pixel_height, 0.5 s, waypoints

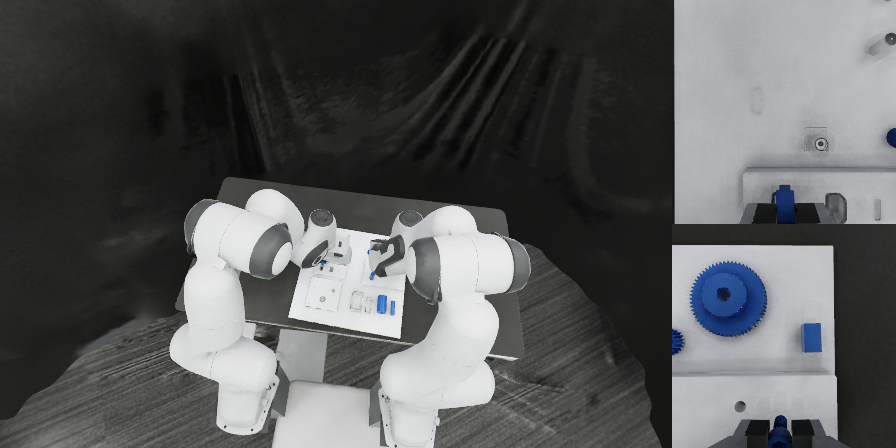R 238 1145 560, 2 100 0, 98 -2 -18, 11. L -24 1162 569, 0 100 0, 98 0 -18, 8. Camera 1215, 2 85 53, 100 -2 0

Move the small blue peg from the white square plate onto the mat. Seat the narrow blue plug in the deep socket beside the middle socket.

R435280071499500501489 L322264046500500500492
